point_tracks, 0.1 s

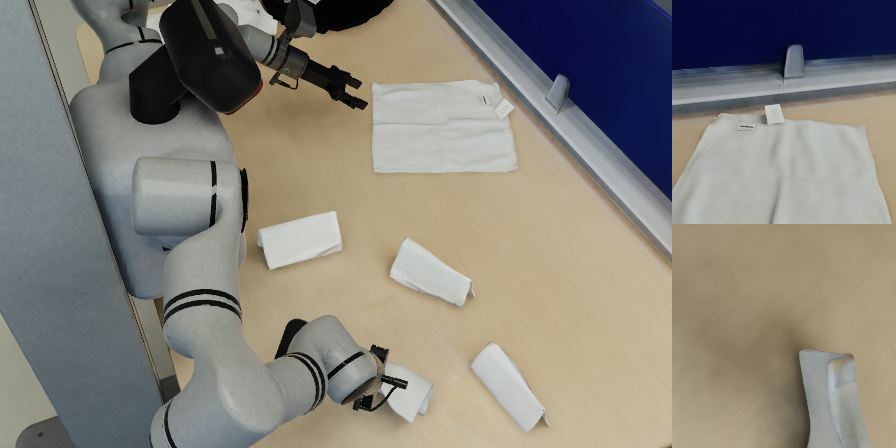R 59 228 1091, 18 25 95, 31 -93 19, 9. L 42 -267 1513, 82 30 48, 14 72 -68, 64. Camera 1082, 0 -67 -74
0: (365.1, 374.7, 0.977)
1: (373.5, 388.9, 1.089)
2: (379.5, 369.5, 1.094)
10: (307.0, 69.2, 1.455)
11: (359.8, 105.6, 1.485)
12: (353.3, 80.8, 1.542)

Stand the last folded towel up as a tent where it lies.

0: (361.9, 382.5, 0.976)
1: (372.5, 390.8, 1.089)
2: (376.6, 377.5, 1.092)
